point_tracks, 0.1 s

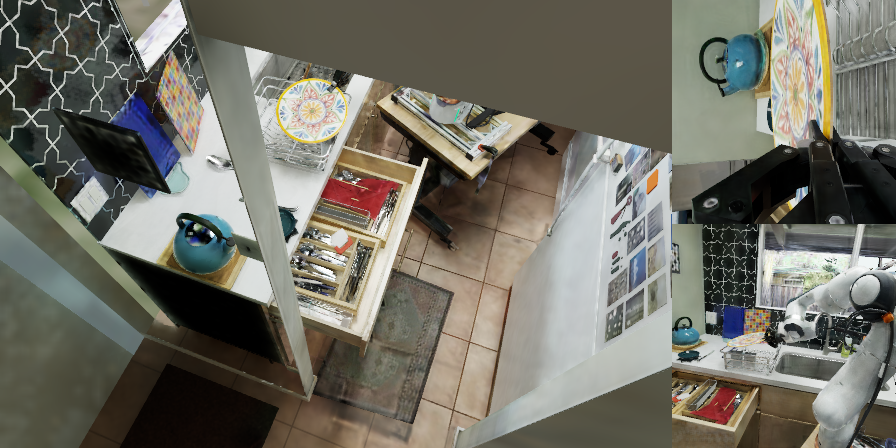R -18 -501 1741, -62 78 -3, 13 14 98, 4. Camera 1693, -1 -51 -86
0: (351.0, 64.7, 1.745)
1: (330.6, 88.2, 1.729)
2: (331.5, 90.9, 1.753)

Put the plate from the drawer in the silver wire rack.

0: (347.4, 56.3, 1.748)
1: (325.4, 79.3, 1.743)
2: (326.4, 81.5, 1.762)
